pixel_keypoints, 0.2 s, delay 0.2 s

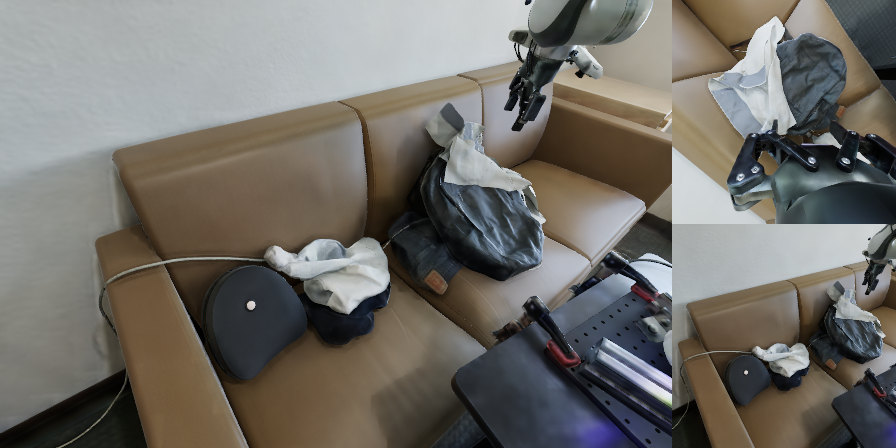R 452 -267 809, -3 61 79, -13 78 -61, 88. Camera 754, 5 -75 -66

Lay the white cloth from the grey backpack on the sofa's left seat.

R684292600656337585667372592
